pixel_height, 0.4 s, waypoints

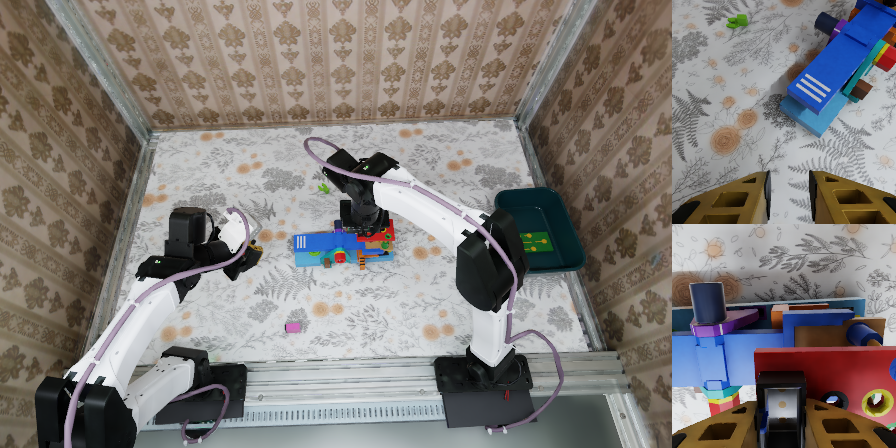R 40 805 445, -2 99 14, 100 1 3, 21. L -199 789 393, 54 67 51, 69 0 -72, 21. Camera 939, -2 87 49, 100 2 0

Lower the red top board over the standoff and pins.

R361228136504501499484 L254247150501501500499
